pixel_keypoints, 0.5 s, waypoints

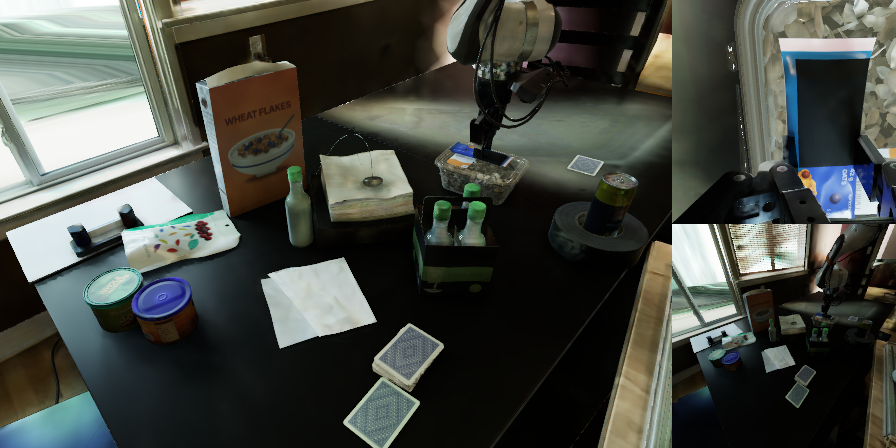R 333 -169 968, 3 80 60, -63 48 -61, 39. Camera 534, -3 -80 -59

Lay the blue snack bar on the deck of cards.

R658291481650369469646373493
